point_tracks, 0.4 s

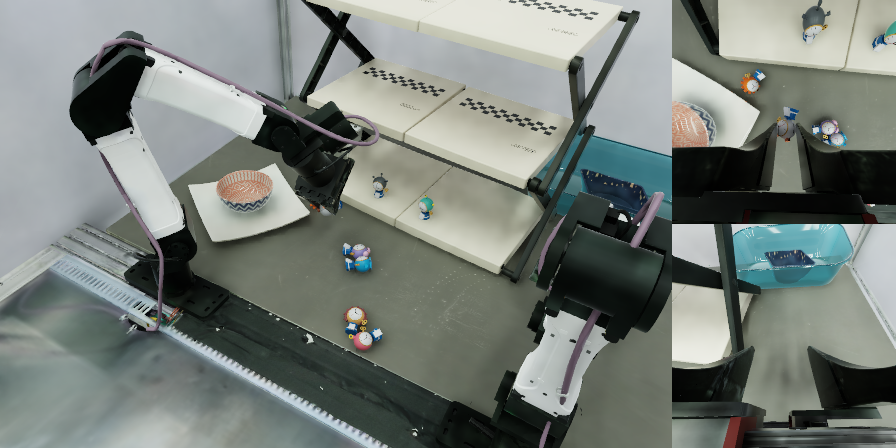R 412 81 864, 49 -37 79, 85 40 -33, 86. L -15 -40 992, 32 23 92, 86 35 -38, 28. Camera 700, 0 -76 -65
0: (570.9, 307.2, 0.769)
1: (548.5, 258.5, 0.881)
2: (611.7, 285.6, 0.846)
10: (305.4, 184.8, 0.882)
11: (339.0, 207.8, 0.983)
12: (317.9, 199.5, 1.002)

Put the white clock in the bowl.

0: (570.9, 307.2, 0.768)
1: (548.6, 258.4, 0.881)
2: (611.8, 285.5, 0.846)
10: (273.7, 167.3, 0.884)
11: (298.9, 185.2, 0.998)
12: (283.2, 182.4, 1.004)
